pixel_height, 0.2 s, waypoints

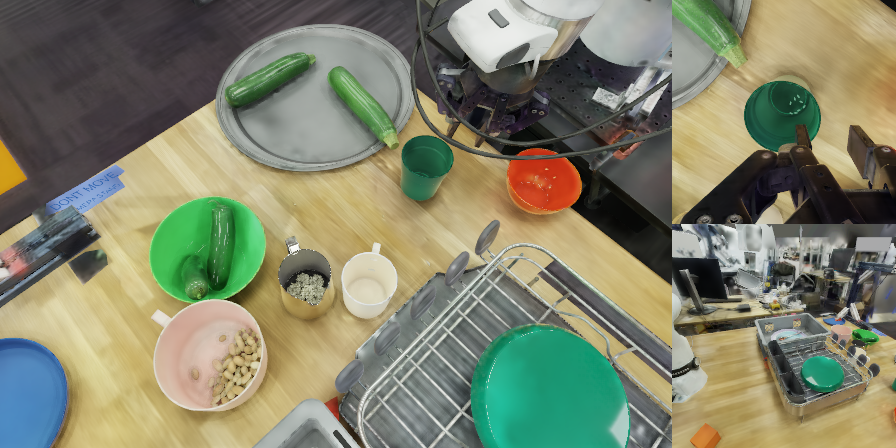R 175 483 376, -10 99 3, 96 11 -27, 35. Camera 626, 0 90 44, 100 0 0

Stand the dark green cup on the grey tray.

R460151107500497499501
